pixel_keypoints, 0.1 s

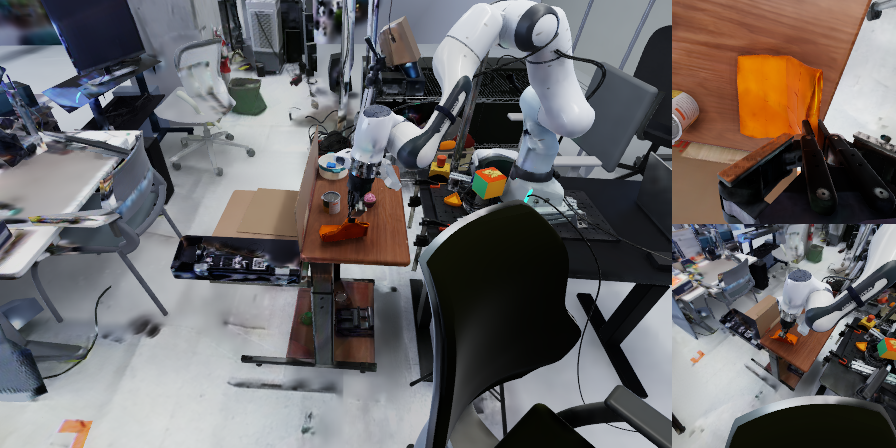R 48 -18 1139, -17 77 61, 15 63 -76, 9. Camera 827, 0 -78 -63

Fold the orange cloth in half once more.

R523446490514492490515498496
